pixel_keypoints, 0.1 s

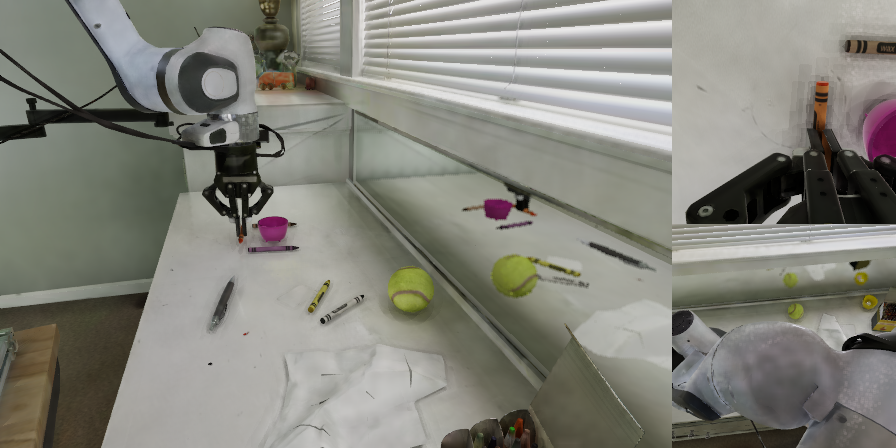R -180 9 834, -1 94 35, 99 -4 12, 7. Camera 344, 0 -93 -37

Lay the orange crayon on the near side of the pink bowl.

R402421508402512512413511510
